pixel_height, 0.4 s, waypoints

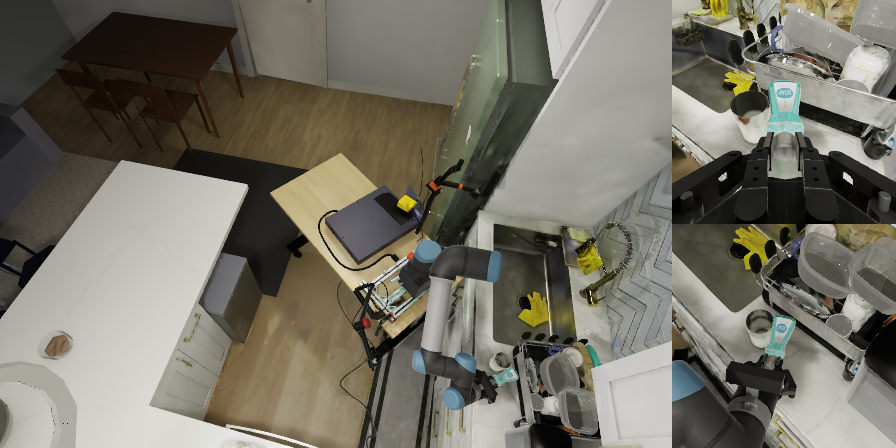R 641 1573 251, 77 57 29, 34 0 -94, 21. Camera 1732, 0 84 55, 100 0 0

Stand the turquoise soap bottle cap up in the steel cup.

R505368214465484551479
